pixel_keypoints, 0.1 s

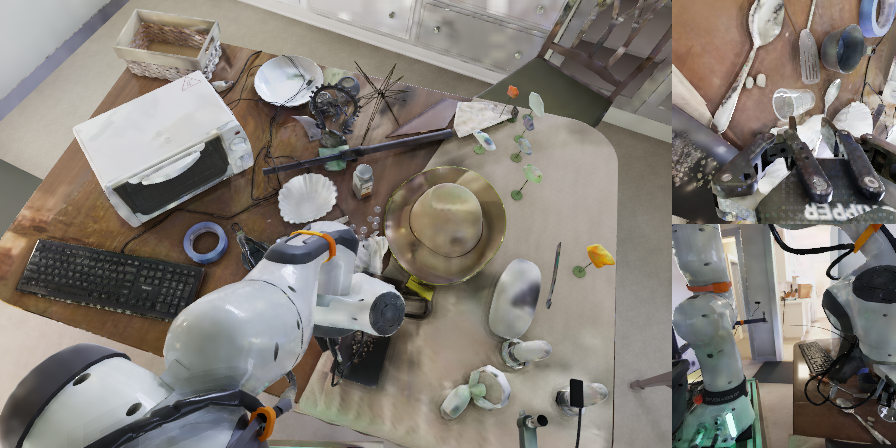R -31 122 990, -33 -4 94, -47 -86 -20, 35. Camera 1038, 0 -46 -89

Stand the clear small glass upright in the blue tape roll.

R503594502490592501481567502
